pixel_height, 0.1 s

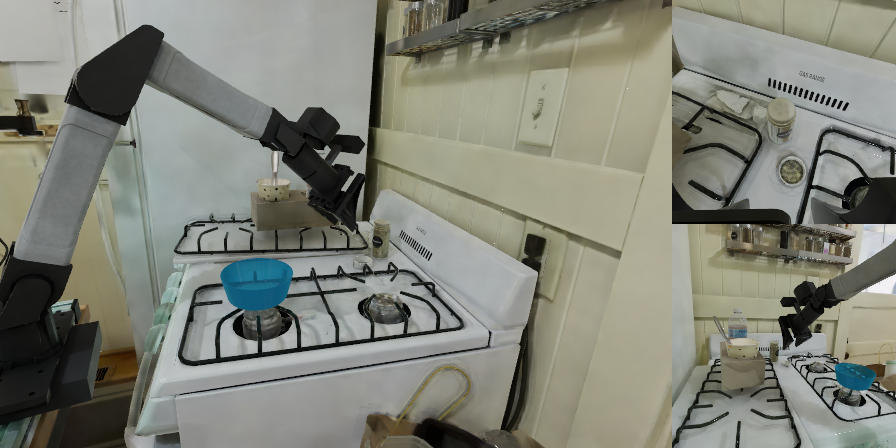R 23 237 726, 63 65 43, 59 -4 -81, 60. Camera 367, 1 31 95, 100 -4 0

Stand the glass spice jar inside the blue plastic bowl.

R354217139506498497504
